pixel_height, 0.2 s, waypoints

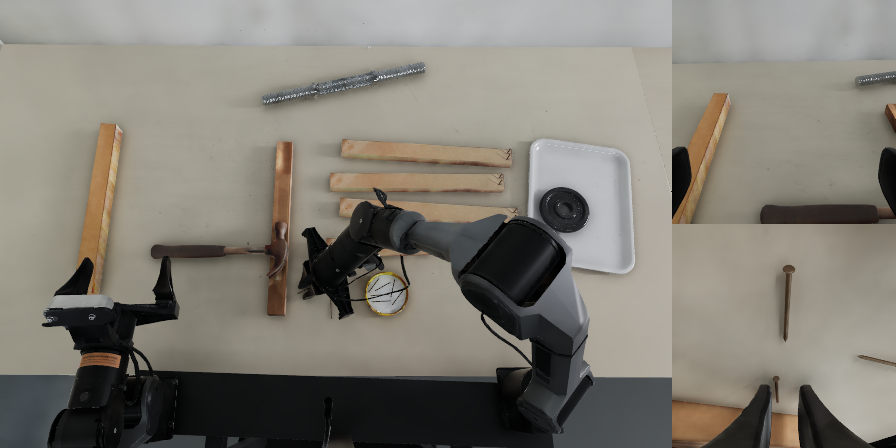R -49 835 181, -49 83 -25, 41 -3 -91, 15. L -304 660 175, -5 27 96, 100 5 4, 106. Camera 851, 0 94 34, 100 0 0

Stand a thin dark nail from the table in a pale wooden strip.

R308288012502501500499
